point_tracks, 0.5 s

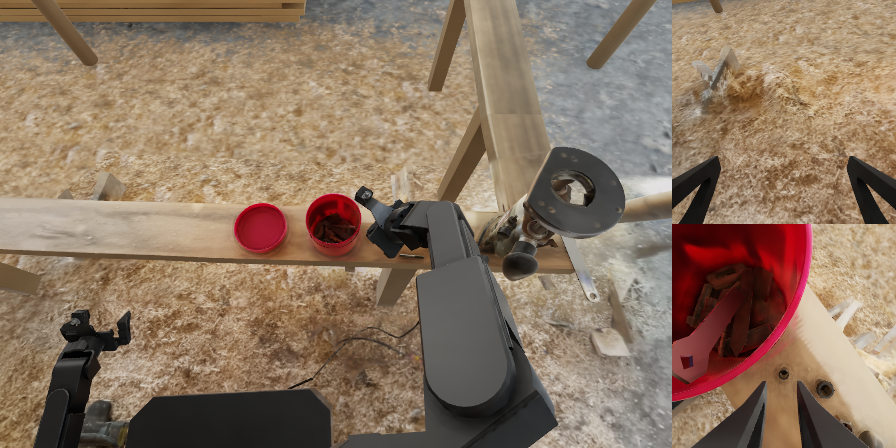R 83 18 747, -37 11 92, 60 -73 33, 23. L -614 248 930, -12 -51 85, 99 -1 13, 99. Base. Camera 732, -3 -41 -91
0: (405.2, 226.9, 0.636)
1: (368.5, 239.8, 0.740)
2: (379.8, 225.0, 0.754)
10: (85.6, 353.3, 0.828)
11: (131.5, 315.3, 0.938)
12: (83.7, 317.2, 0.922)
base: (0.000, 0.000, 0.000)

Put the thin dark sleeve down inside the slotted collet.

0: (405.3, 227.4, 0.638)
1: (369.0, 240.5, 0.742)
2: (380.2, 225.7, 0.756)
10: (85.6, 353.2, 0.828)
11: (131.5, 315.3, 0.938)
12: (83.7, 317.2, 0.922)
